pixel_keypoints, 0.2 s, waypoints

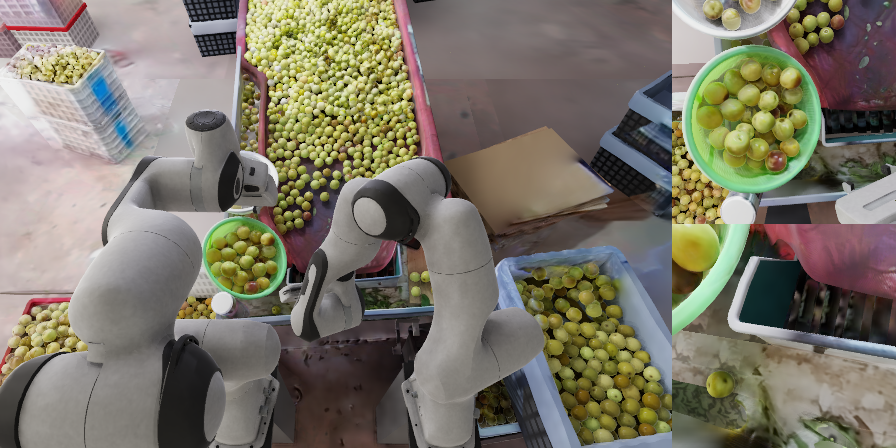R -79 212 1193, -32 38 87, 92 -9 38, 76. L -233 -37 936, -2 51 86, 100 3 1, 78. Camera 1242, 2 -54 -84

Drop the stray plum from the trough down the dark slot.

R482593503458610504485604501
